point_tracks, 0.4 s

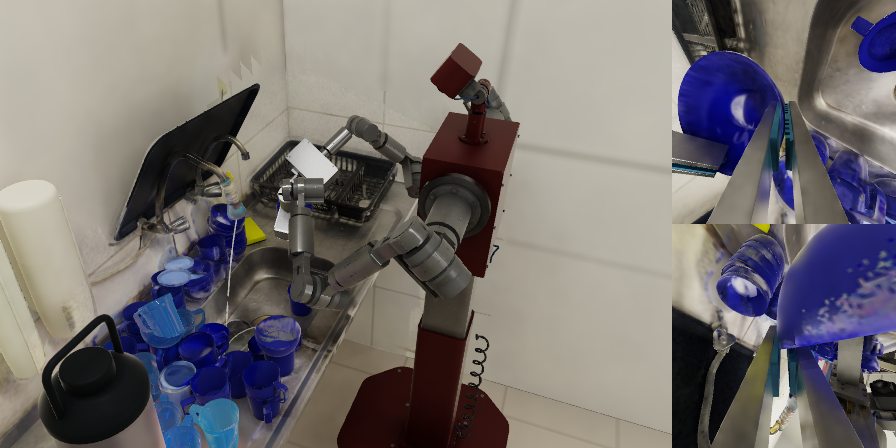R -155 -85 1672, -71 70 -4, 69 68 -25, 5. L -129 -4 1648, -4 26 96, -24 94 -26, 4. Camera 1207, 0 -83 -56
0: (312.3, 166.2, 1.677)
1: (280.2, 192.0, 1.675)
2: (286.0, 197.8, 1.669)
10: (289.6, 210.9, 1.533)
11: (290.3, 226.5, 1.645)
12: (292.4, 218.8, 1.651)

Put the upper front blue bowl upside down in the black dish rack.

0: (312.3, 166.3, 1.676)
1: (280.8, 192.6, 1.674)
2: (285.4, 197.2, 1.669)
10: (290.0, 210.3, 1.527)
11: (289.2, 230.3, 1.636)
12: (293.7, 214.1, 1.649)
